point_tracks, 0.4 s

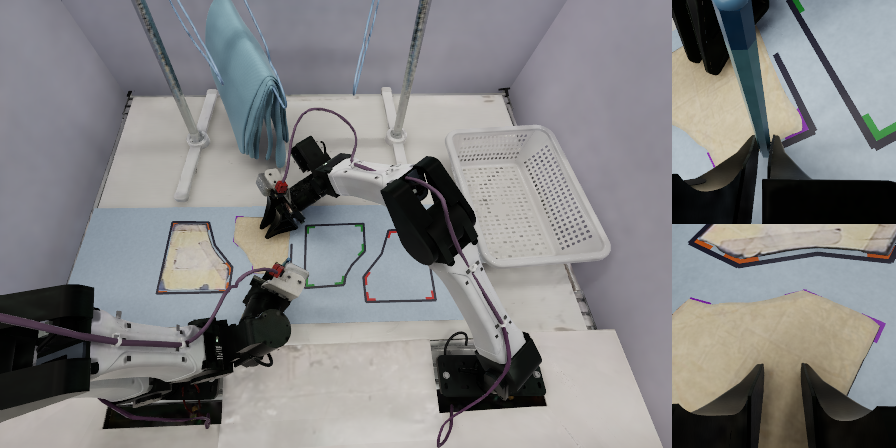R -161 11 737, -83 56 -1, -52 -77 37, 24. L -126 106 673, 21 -67 72, 86 47 19, 7. Camera 692, 3 -44 -90
0: (309.4, 199.7, 0.738)
1: (270.4, 236.4, 0.729)
2: (262.0, 221.6, 0.745)
10: (253.4, 325.6, 0.586)
11: (281.5, 277.3, 0.675)
12: (270.0, 271.7, 0.670)

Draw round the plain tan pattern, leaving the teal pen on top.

0: (309.4, 199.7, 0.738)
1: (270.4, 236.4, 0.729)
2: (261.9, 221.6, 0.745)
10: (235.0, 327.5, 0.588)
11: (256.6, 279.1, 0.683)
12: (247.7, 275.7, 0.677)
